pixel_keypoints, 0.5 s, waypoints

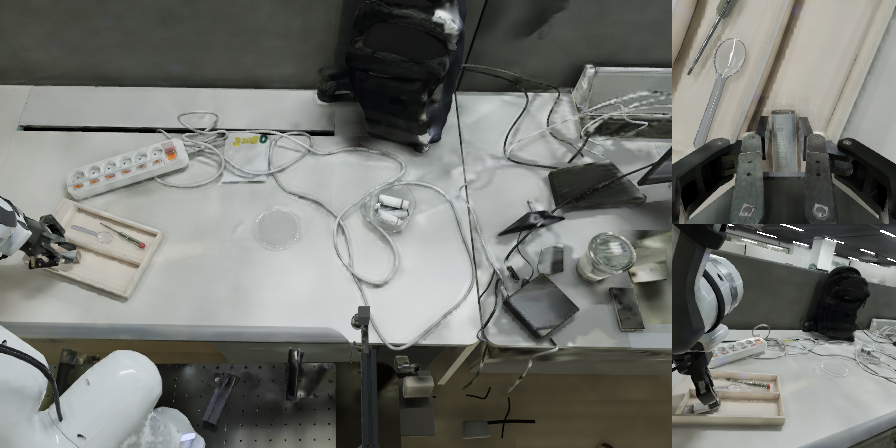R -653 73 1201, 30 41 86, 5 90 -44, 31. Camera 1150, 1 -44 -90

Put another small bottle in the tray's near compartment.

R194516500237528501233561499
